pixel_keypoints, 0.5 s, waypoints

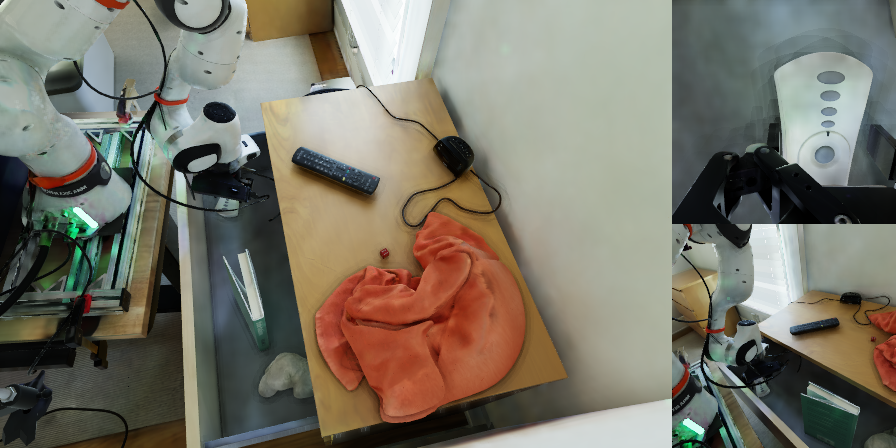R -307 -77 1232, -15 49 86, -98 -21 -5, 68. Camera 843, 1 -48 -88

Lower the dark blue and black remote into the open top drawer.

R385353354404407368372396367
